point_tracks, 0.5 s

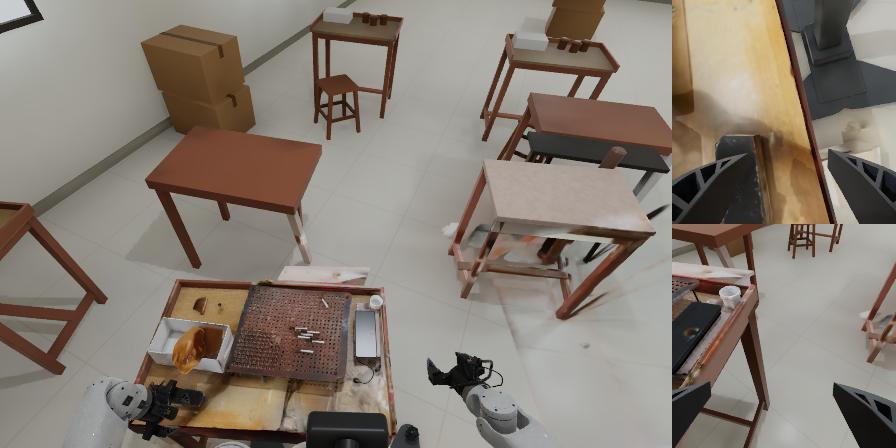R 326 410 1052, -21 -19 96, 97 -13 18, 89. L -455 560 1026, 32 58 75, -25 81 -53, 70. Camera 1205, 2 -68 -74
0: (466.7, 385.7, 0.937)
1: (427.4, 364.0, 1.042)
2: (460.7, 356.6, 1.062)
10: (152.1, 407.1, 0.936)
11: (173.5, 432.0, 1.002)
12: (188.3, 398.5, 1.050)

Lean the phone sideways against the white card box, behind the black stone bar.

10: (163.1, 408.3, 0.929)
11: (182.5, 433.3, 0.996)
12: (198.6, 400.1, 1.041)
